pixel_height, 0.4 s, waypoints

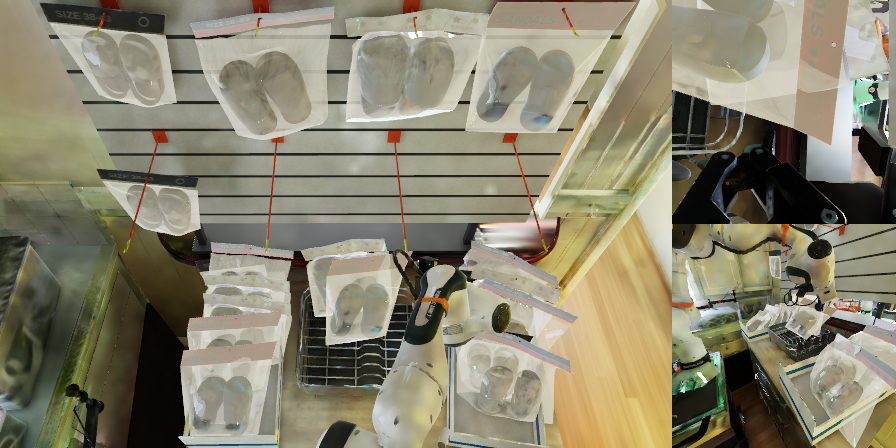R 221 1206 709, -43 62 66, -4 -74 67, 68. Camera 1504, 0 80 59, 100 0 0

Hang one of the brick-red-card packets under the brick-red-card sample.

R400264252498492509511
